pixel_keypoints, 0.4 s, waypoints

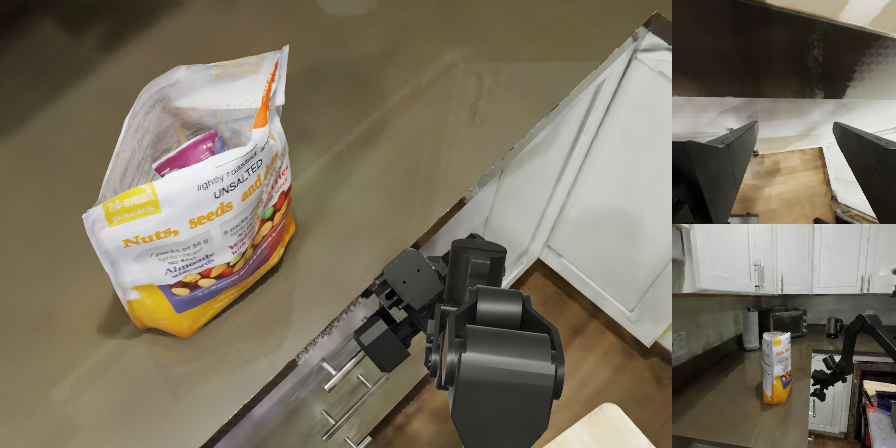R 89 72 1164, -28 -29 92, 77 -64 3, 70. Camera 988, 0 -45 -89

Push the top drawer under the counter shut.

R616653488551630489605562489
